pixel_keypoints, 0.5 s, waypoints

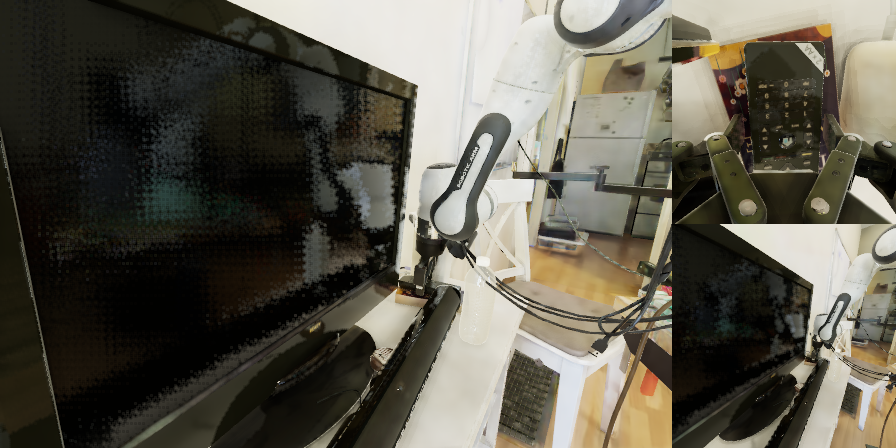R 245 173 927, 0 90 43, 51 -37 78, 69. Camera 434, 2 -97 -25

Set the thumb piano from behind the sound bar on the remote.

R592534496583601500592578493
